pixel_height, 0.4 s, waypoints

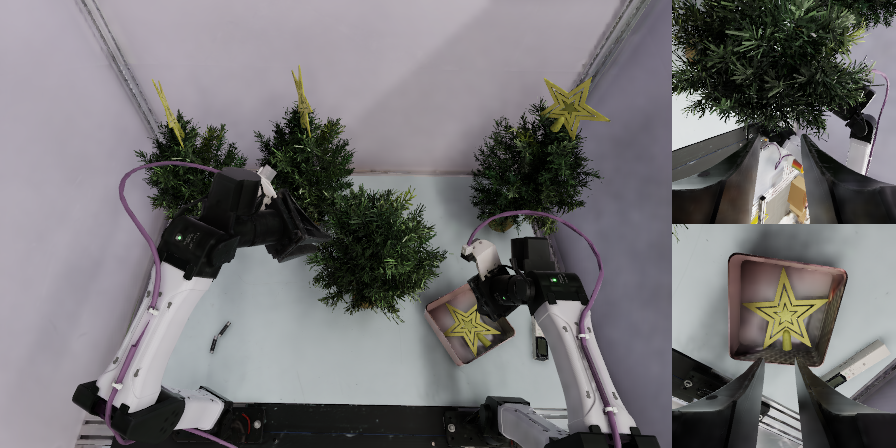R 329 810 312, -24 90 37, 82 -2 57, 30. L -40 594 353, 66 59 47, 62 -78 11, 37. Camera 980, -1 84 55, 100 1 0

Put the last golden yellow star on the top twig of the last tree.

R490324112476502483499 L316239386500500500501
